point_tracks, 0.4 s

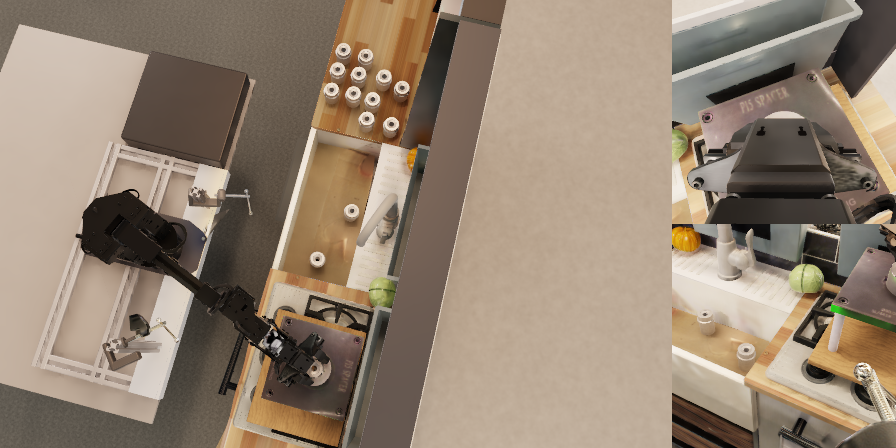R -40 249 1042, 51 52 68, -61 78 -15, 34. Camera 1241, 0 -21 -98
0: (273.0, 341.0, 0.960)
1: (322.7, 355.5, 1.046)
2: (303.5, 381.0, 1.038)

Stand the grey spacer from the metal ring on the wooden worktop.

0: (272.3, 340.5, 0.951)
1: (317.0, 363.4, 1.033)
2: (309.9, 372.9, 1.030)
